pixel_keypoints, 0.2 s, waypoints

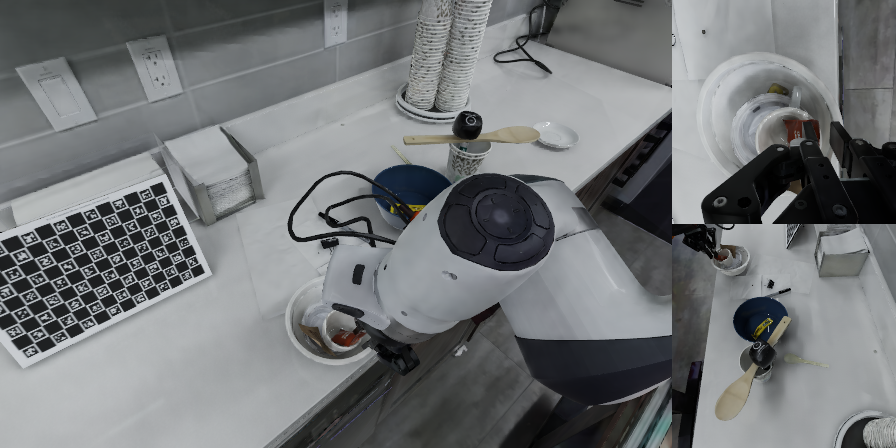R 43 161 522, -17 48 86, 53 78 -33, 20. Camera 570, 1 -68 -73

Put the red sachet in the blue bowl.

R548633510517646510533686507
